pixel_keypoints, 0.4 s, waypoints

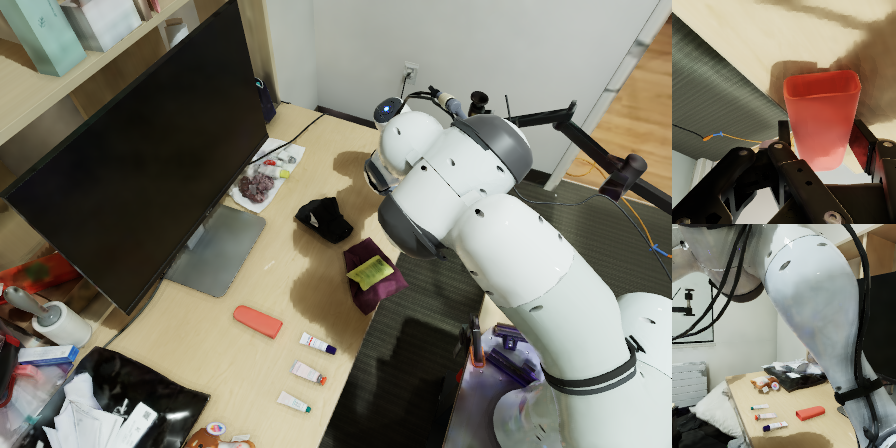R 266 -155 1213, 45 28 85, -50 -70 50, 48. Camera 921, 0 -57 -82

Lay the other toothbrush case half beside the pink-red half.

R579393506593422516589416496
